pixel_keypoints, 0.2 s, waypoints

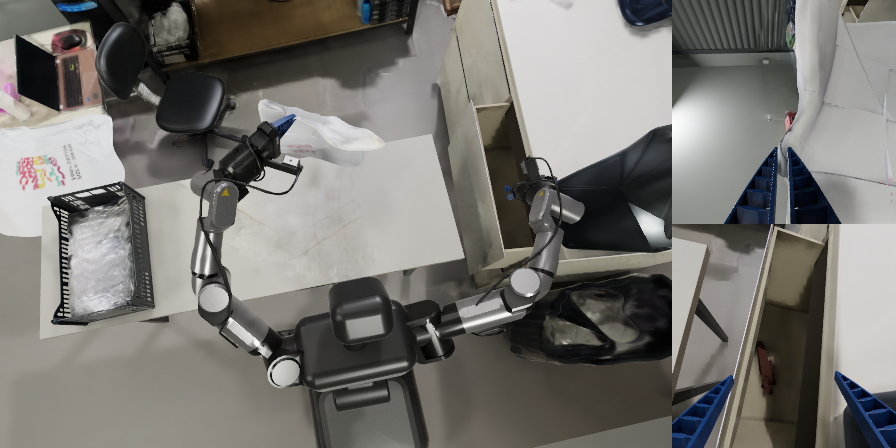R 649 -143 1415, 7 -34 94, 93 -33 -18, 100. L -118 -276 1071, 64 -69 34, -7 39 92, 9. Camera 1570, -4 -27 -96

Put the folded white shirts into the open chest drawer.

R699452500667448501705429499 L425388503459351499458344507
